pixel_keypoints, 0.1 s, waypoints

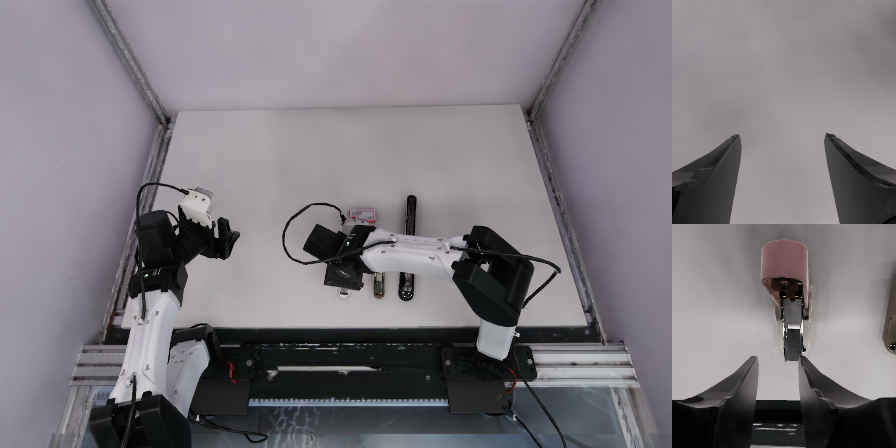R 14 137 958, -5 18 98, 99 16 2, 25. L -257 10 916, 39 -51 76, 91 35 -23, 59. Camera 957, -3 -49 -87

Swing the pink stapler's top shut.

R504601494499602496515604492 L352553501403517500372497502
